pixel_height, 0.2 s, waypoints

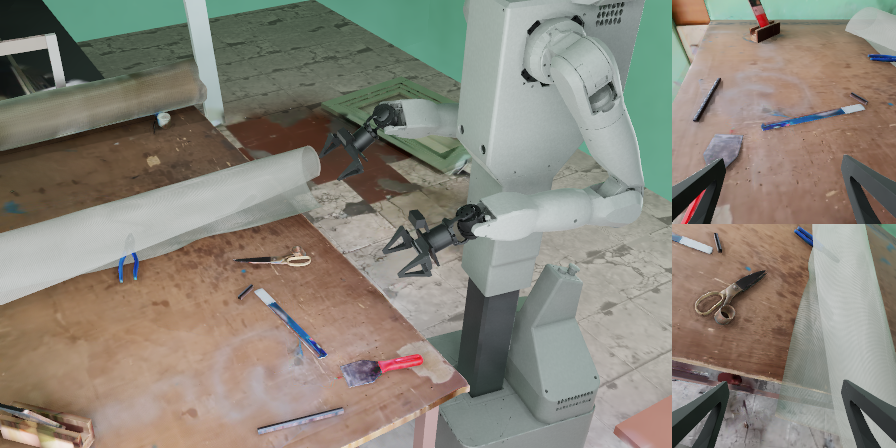R -13 1090 1890, -75 60 -27, -58 -40 71, 89. L 141 1092 1436, -88 36 -30, -33 -3 94, 89. Base. Camera 1297, 0 56 83, 100 0 0

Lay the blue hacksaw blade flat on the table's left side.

B501499500
